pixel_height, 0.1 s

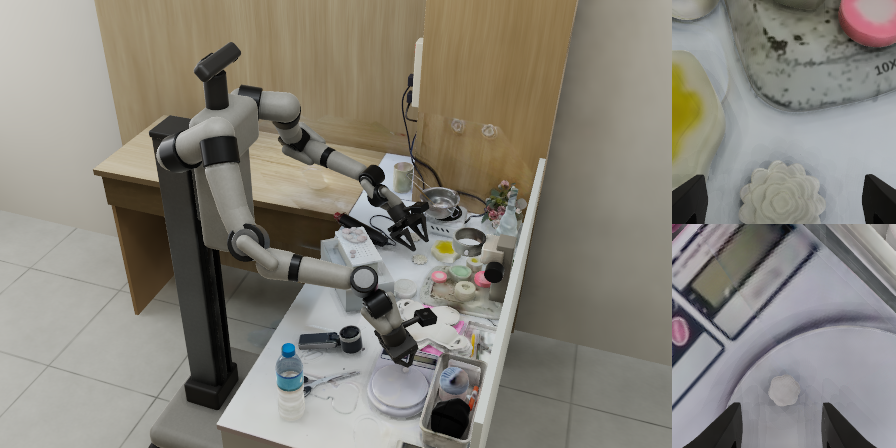R 167 1230 1217, 32 94 14, 43 -1 -90, 32. L 253 1245 1717, 55 67 -50, -67 -1 -74, 62. Camera 1310, 0 56 83, 100 0 0

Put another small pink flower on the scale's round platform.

R403356093500501501501 L419243064500500500499
